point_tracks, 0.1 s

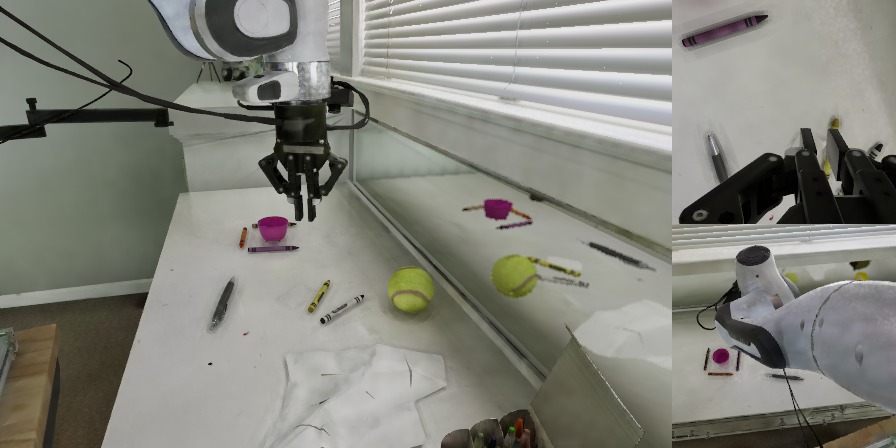R -47 -18 674, 2 92 38, 98 6 -20, 17. Camera 344, 0 -93 -37
0: (301.5, 133.7, 0.629)
1: (293.9, 211.4, 0.678)
2: (316.8, 212.7, 0.671)

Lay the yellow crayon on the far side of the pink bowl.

0: (311.8, 130.2, 0.612)
1: (301.6, 209.8, 0.661)
2: (325.5, 212.0, 0.653)
